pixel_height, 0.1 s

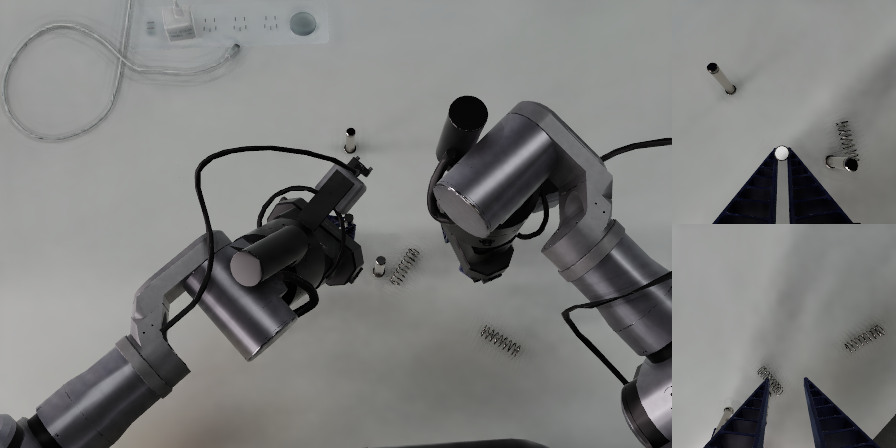R 146 1042 279, 3 100 2, 41 1 -91, 37. L 14 1069 322, 44 74 50, 76 0 -65, 11. Camera 1125, 0 96 29, 100 0 0

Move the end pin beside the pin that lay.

R458252084500500500501 L355206050500500500489
